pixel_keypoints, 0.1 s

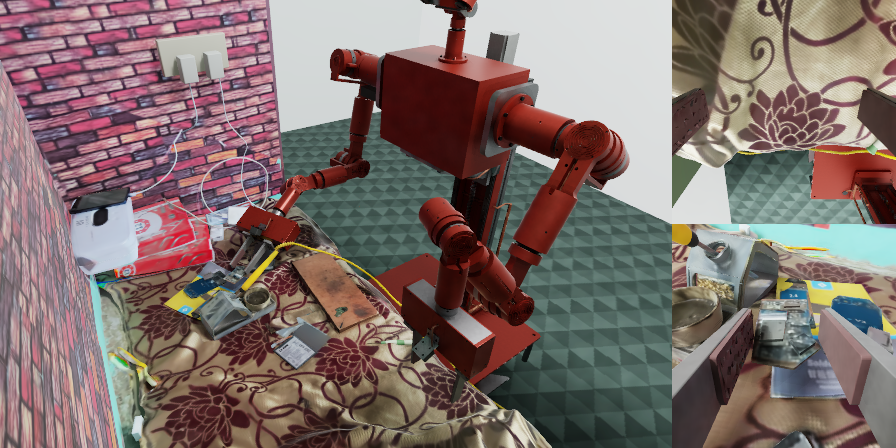R -251 111 1140, -47 76 -44, -87 -31 40, 40. L 181 277 786, 2 83 56, -55 -45 70, 94. Camera 793, 0 -83 -56

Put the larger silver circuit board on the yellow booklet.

R430521506410577511396567509 L607658497577695497623760497
